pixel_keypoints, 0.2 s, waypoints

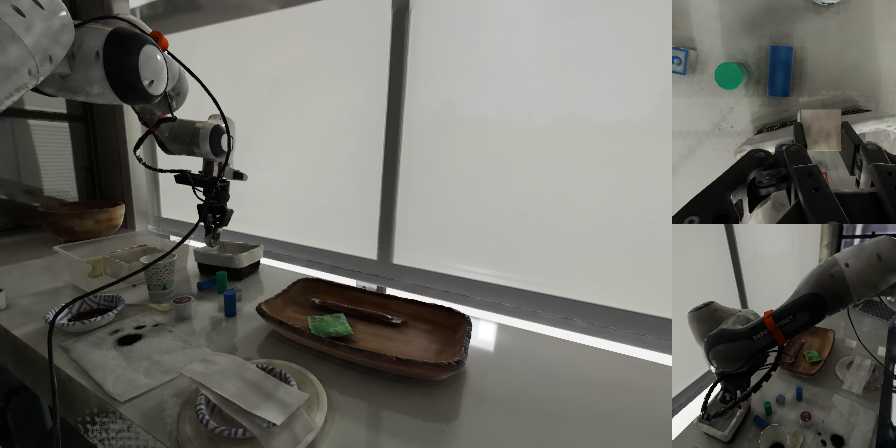R -373 33 995, -12 99 10, -85 -15 50, 29. Camera 407, 3 -98 -21

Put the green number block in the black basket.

R389458535392514555387512538
